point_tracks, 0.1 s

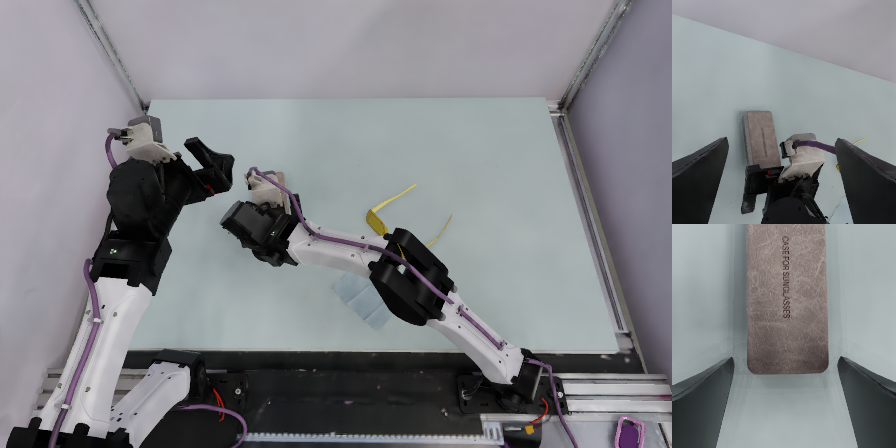R -139 3 1045, -9 -39 92, 99 -16 2, 87. L -229 -105 808, 15 -73 66, 91 -17 -38, 87. Camera 944, -2 -50 -86
0: (272.4, 248.3, 0.935)
1: (251.2, 229.2, 1.044)
2: (297.9, 221.5, 1.047)
10: (179.7, 213.3, 0.728)
11: (230.2, 157.3, 0.787)
12: (181.3, 170.4, 0.828)

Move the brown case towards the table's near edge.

0: (273.4, 243.7, 0.950)
1: (250.6, 224.9, 1.057)
2: (296.8, 217.2, 1.062)
10: (179.7, 213.3, 0.728)
11: (230.2, 157.2, 0.787)
12: (181.3, 170.4, 0.828)
